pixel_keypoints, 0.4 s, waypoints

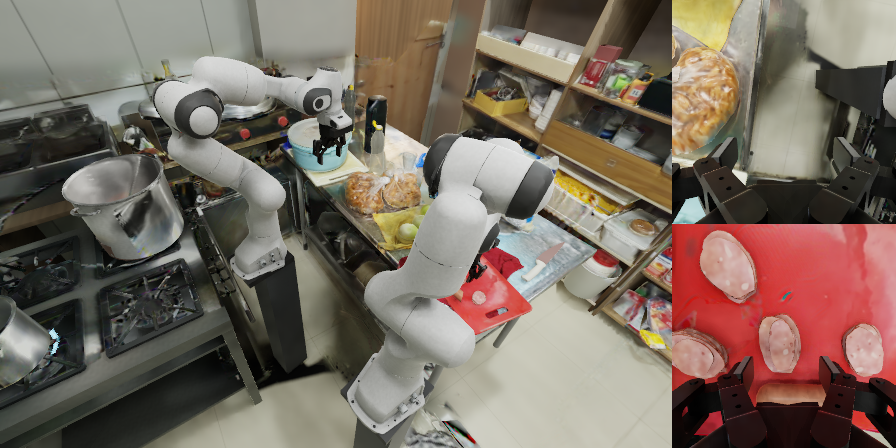R 449 175 1157, 0 75 66, 57 54 -62, 58. L -24 -254 1261, 0 75 67, -74 44 -50, 85. Camera 976, 0 -74 -67

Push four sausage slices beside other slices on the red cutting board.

R634540507614562510635585507
